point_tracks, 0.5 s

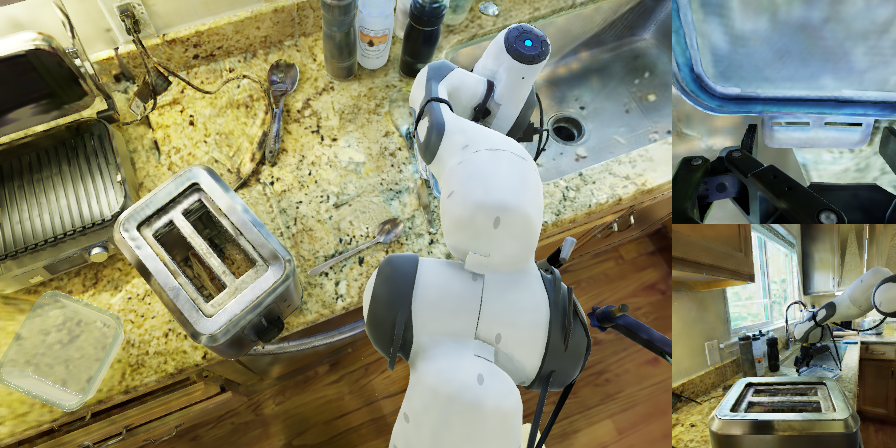R 272 -226 1042, -1 9 100, -100 4 -1, 88. Camera 883, 0 -38 -92
0: (480.6, 98.3, 0.922)
1: (488.8, 117.1, 1.042)
2: (438.3, 119.0, 1.041)

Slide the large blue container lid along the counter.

0: (482.9, 111.9, 0.908)
1: (488.7, 129.2, 1.030)
2: (438.5, 135.0, 1.024)
